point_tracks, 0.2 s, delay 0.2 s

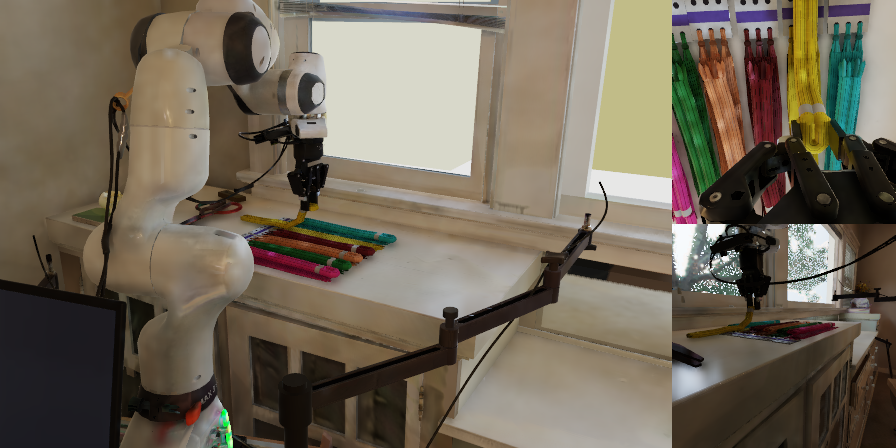R -64 -48 1521, 0 95 31, 54 -26 80, 30. Camera 513, 1 -95 -32
0: (308.5, 154.1, 1.485)
1: (303.0, 206.4, 1.501)
2: (315.2, 201.5, 1.542)

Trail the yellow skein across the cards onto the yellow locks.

0: (327.5, 165.7, 1.466)
1: (325.3, 216.9, 1.496)
2: (329.9, 214.7, 1.512)
